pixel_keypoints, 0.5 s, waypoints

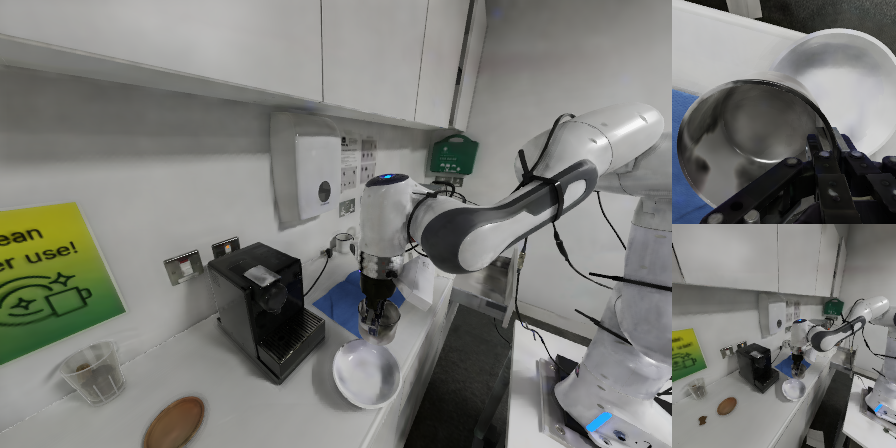R 86 239 480, 0 93 36, -42 33 -85, 5. Camera 544, 0 -93 -36

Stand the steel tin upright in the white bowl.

R526659389527713407524726417
